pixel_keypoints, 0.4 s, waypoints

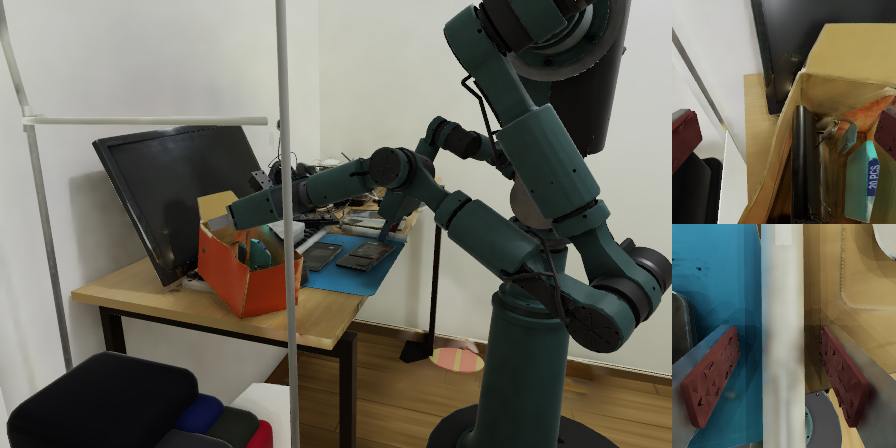R 123 25 1139, -33 82 48, 54 -25 80, 40. L -156 -11 759, -80 22 56, 52 -22 82, 86. Camera 381, 0 -95 -30

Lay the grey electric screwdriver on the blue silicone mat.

R571452500548518512553513489 L459462500424480500379501500
